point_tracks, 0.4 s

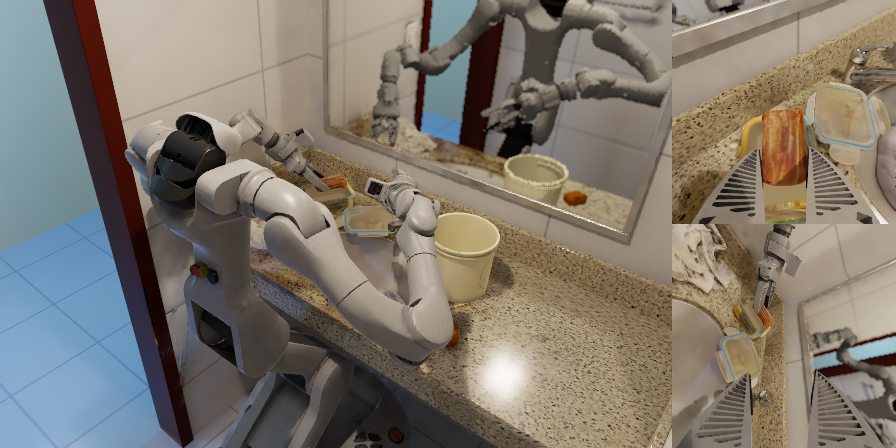R 148 -102 1605, -9 -21 97, 33 -93 -17, 80. L -45 -141 1952, 64 49 60, 23 62 -75, 62. Camera 1087, 0 -83 -56
0: (397.8, 194.0, 1.488)
1: (383.4, 204.0, 1.613)
2: (395.8, 170.3, 1.597)
10: (298.7, 162.3, 1.880)
11: (325.3, 189.0, 1.921)
12: (320.1, 175.3, 1.982)

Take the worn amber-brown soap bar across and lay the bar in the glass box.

0: (397.8, 194.0, 1.488)
1: (383.3, 204.2, 1.613)
2: (395.8, 170.2, 1.596)
10: (295.7, 162.4, 1.887)
11: (322.4, 188.0, 1.929)
12: (316.6, 177.7, 1.986)
